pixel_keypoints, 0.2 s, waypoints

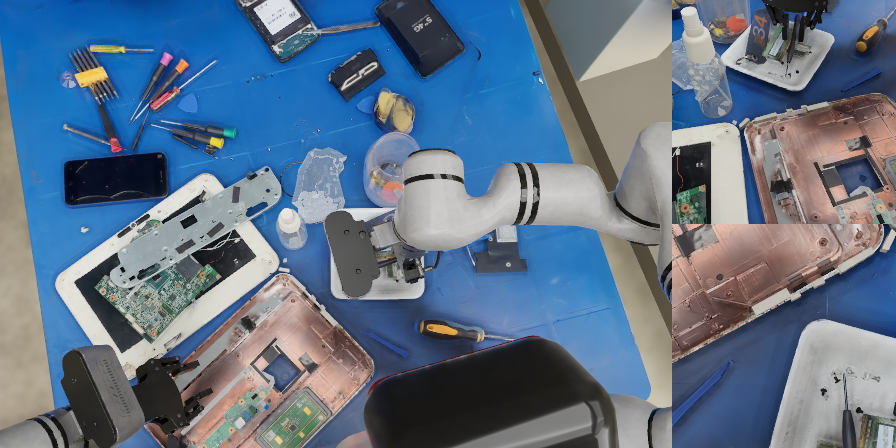R 90 45 941, 0 23 97, -29 -93 22, 19. L -177 196 836, 52 -10 85, 48 86 -20, 33. Camera 959, 0 -23 -97

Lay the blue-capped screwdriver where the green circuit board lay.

R574523503568566504561533502 L281786499368772499348708501
